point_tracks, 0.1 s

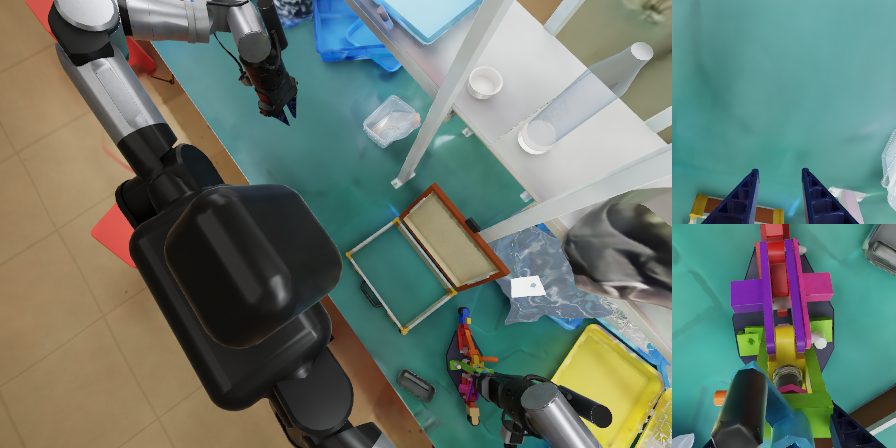R 381 386 808, 1 23 97, -100 -5 2, 46. L -131 -300 897, 14 32 94, 58 -79 19, 29. Camera 1044, 0 -23 -97
0: (509.1, 387.6, 0.691)
1: (497.5, 375.2, 0.807)
2: (471.5, 373.7, 0.808)
10: (276.6, 88.3, 0.784)
11: (295.2, 112.6, 0.901)
12: (284.9, 125.1, 0.892)

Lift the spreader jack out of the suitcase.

0: (507.0, 387.5, 0.698)
1: (486.9, 374.9, 0.815)
2: (478.9, 374.4, 0.815)
10: (276.7, 88.3, 0.784)
11: (295.4, 112.6, 0.901)
12: (284.9, 125.2, 0.892)
